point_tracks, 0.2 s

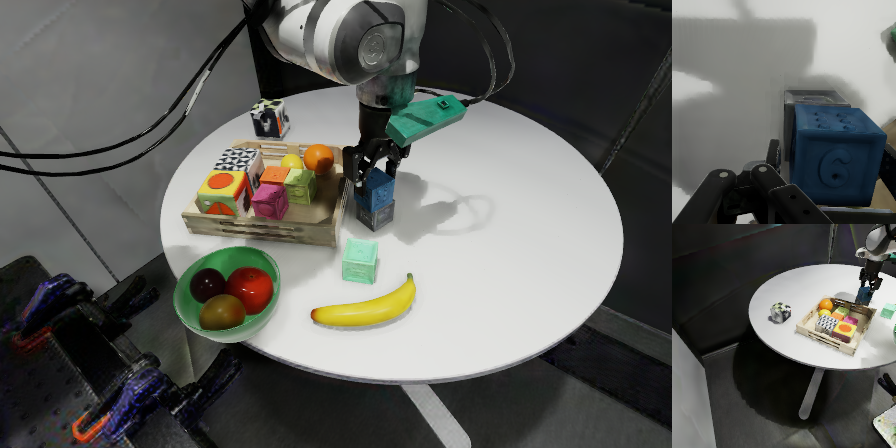R 74 -72 656, 0 73 69, -79 42 -44, 71. Camera 498, -4 -72 -69
0: (381.0, 125.8, 0.574)
1: (393.3, 176.2, 0.676)
2: (356.9, 194.4, 0.636)

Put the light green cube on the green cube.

0: (374.6, 97.4, 0.549)
1: (390.2, 152.2, 0.653)
2: (351.8, 173.2, 0.610)
